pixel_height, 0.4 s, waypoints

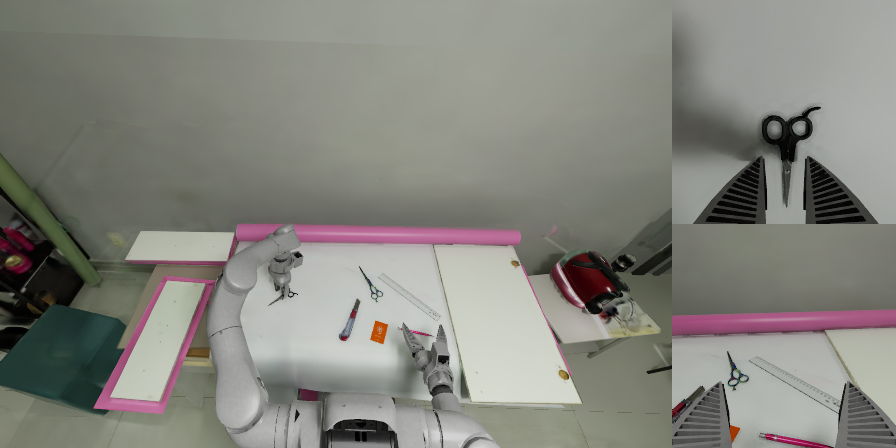R 330 1054 452, 2 36 93, 100 2 -3, 119. L -205 1193 656, -10 99 -8, 64 0 -77, 41. Camera 1227, 2 75 66, 100 -2 0

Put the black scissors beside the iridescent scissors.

L281294023500500500501
